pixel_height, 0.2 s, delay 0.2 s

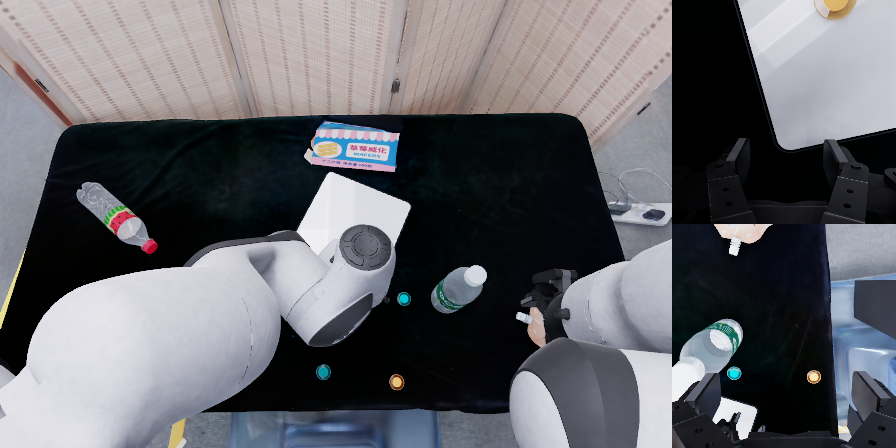R 254 539 65, 0 100 2, -10 2 -100, 85. L 41 809 163, 2 100 -3, 63 1 78, 50. Camera 863, -1 92 39, 100 1 0

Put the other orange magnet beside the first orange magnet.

L377339060503506501501
